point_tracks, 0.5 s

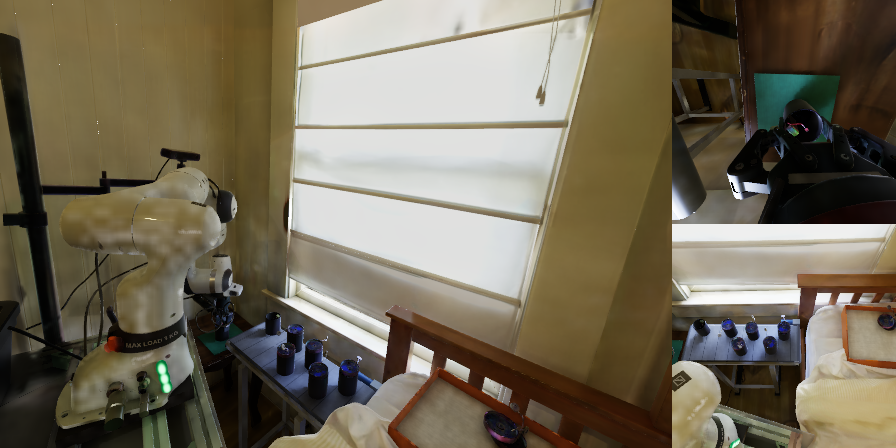R -520 468 1243, -8 97 24, -78 -21 59, 62. Camera 556, 7 -97 -22
0: (221.5, 302.9, 1.215)
1: (227.0, 330.5, 1.219)
2: (217.3, 322.8, 1.267)

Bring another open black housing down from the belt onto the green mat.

0: (223.1, 302.3, 1.219)
1: (229.7, 331.2, 1.213)
2: (217.7, 321.6, 1.277)
